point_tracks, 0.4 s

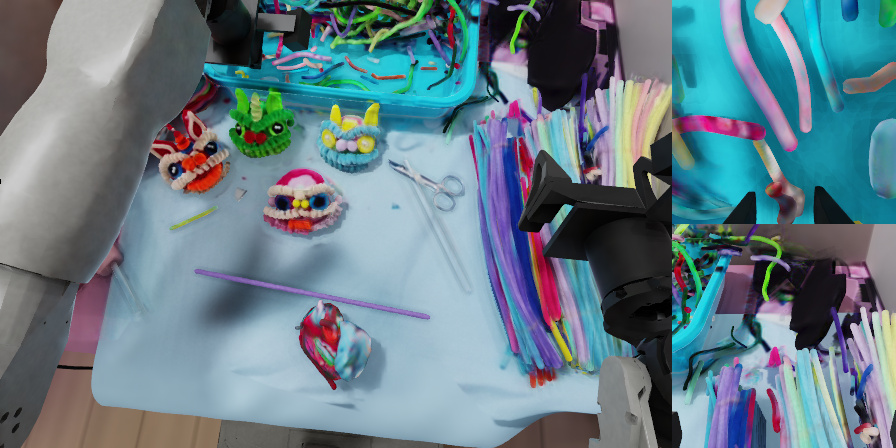R 245 -55 386, 11 -77 63, 99 9 -6, 89. L -122 -253 603, 15 4 99, -15 99 -2, 25. Camera 510, -4 -32 -95
0: (636.8, 271.7, 0.310)
1: (533.5, 161.5, 0.389)
2: (650.8, 171.3, 0.382)
10: (219.9, 10.9, 0.485)
11: (252.2, 70.5, 0.603)
12: (256.7, 41.0, 0.604)

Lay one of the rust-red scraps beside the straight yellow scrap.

0: (638.4, 269.6, 0.308)
1: (534.3, 159.4, 0.387)
2: (652.1, 169.2, 0.381)
10: (253.3, -14.5, 0.435)
11: (276.5, 61.5, 0.551)
12: (286.4, 31.8, 0.555)
